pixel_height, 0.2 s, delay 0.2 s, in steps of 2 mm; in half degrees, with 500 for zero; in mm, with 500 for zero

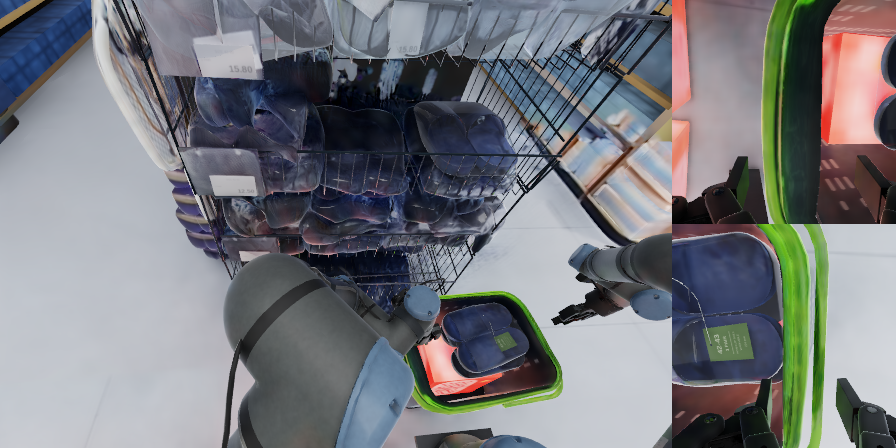R 792 925 385, -35 93 -6, 92 36 16, 46. L 284 906 295, 19 98 3, 97 -19 17, 72. Camera 1399, 5 77 63, 100 -7 0

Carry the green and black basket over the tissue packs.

R552326223500501501500 L412346232500501500499
